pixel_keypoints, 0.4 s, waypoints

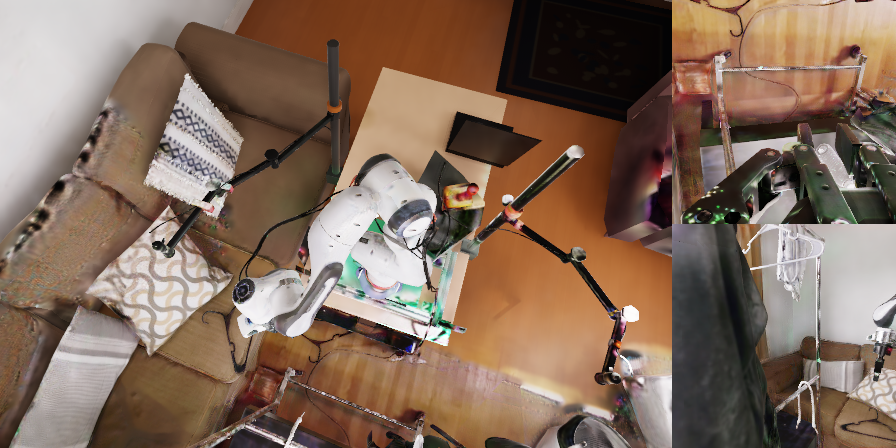R -154 355 1254, 23 54 81, 92 16 -37, 22. Camera 1780, 0 -36 -93

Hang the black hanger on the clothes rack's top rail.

R426630625431645616444649617
